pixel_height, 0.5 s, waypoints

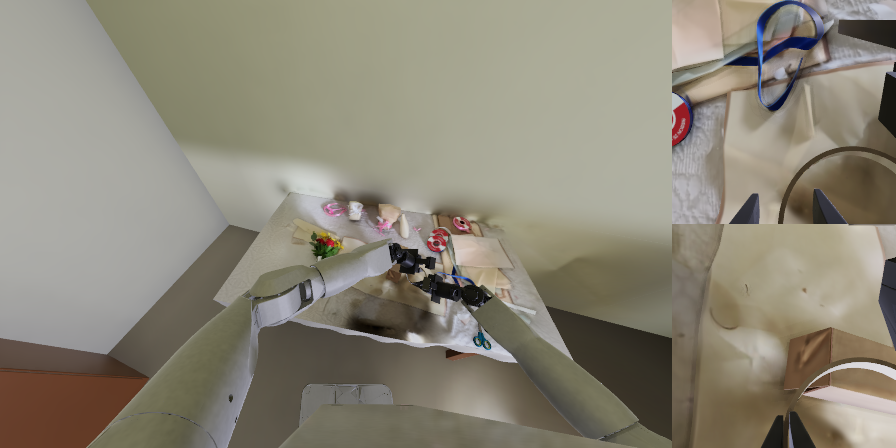R 337 763 334, -62 63 47, 28 -38 88, 3. L 361 728 395, 76 65 3, -29 38 -88, 26. Base. Camera 909, 0 75 66, 100 0 0

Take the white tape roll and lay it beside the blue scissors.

R419286143498506502497 L413263210499499499501 B500500500
